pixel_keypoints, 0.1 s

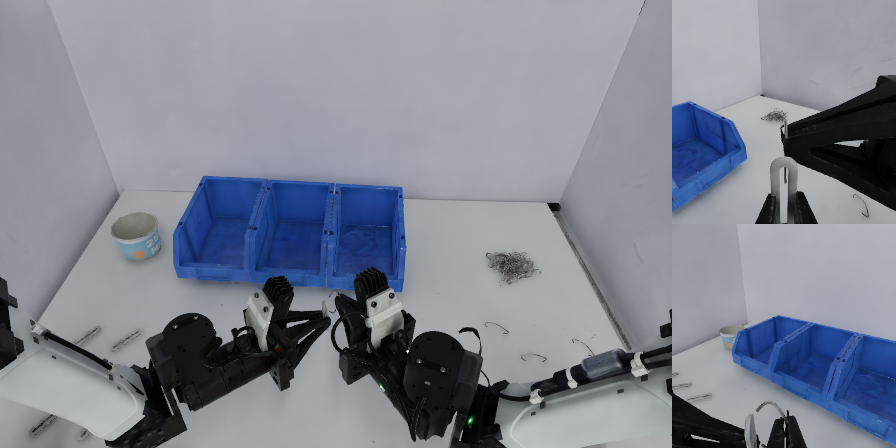R 10 112 617, -54 -54 65, 84 -34 41, 3. L -24 135 629, 83 -34 43, 55 54 -63, 12. Camera 706, 2 -76 -65

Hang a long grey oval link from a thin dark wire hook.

R562721503501628505512620502 L405709508489660513479641508
